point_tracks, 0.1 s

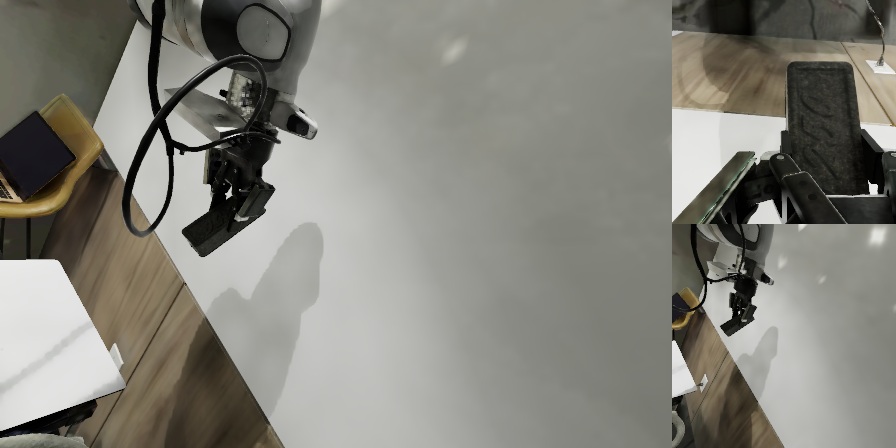R -181 -10 528, -39 84 37, -71 -53 46, 49. Camera 537, 55 -80 -24
0: (245.6, 148.8, 0.483)
1: (236.8, 229.1, 0.512)
2: (213.0, 206.8, 0.544)

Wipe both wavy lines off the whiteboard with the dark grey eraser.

0: (225.5, 154.0, 0.485)
1: (198.1, 226.2, 0.507)
2: (188.6, 216.1, 0.520)
